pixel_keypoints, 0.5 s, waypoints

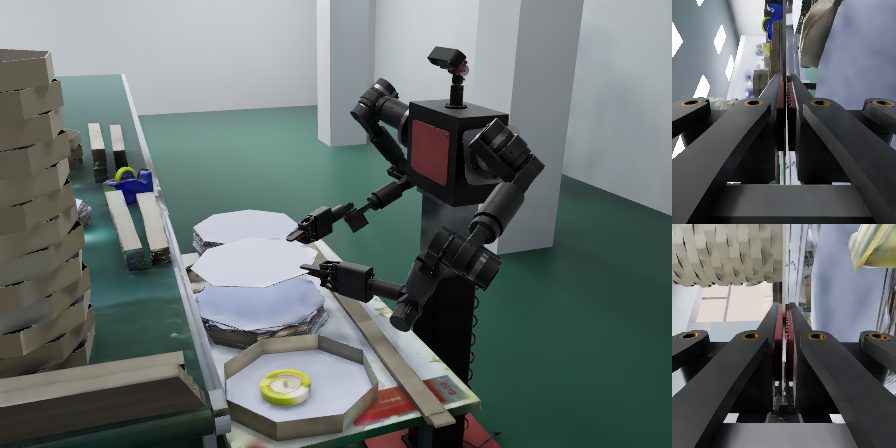R -144 54 2032, -52 32 -79, 4 94 35, 2. L -87 130 1820, -82 -17 55, 4 94 35, 2. Camera 921, 0 -94 -34

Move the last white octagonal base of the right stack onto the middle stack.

R479532482460551481460556480 L512612480477603479476596480
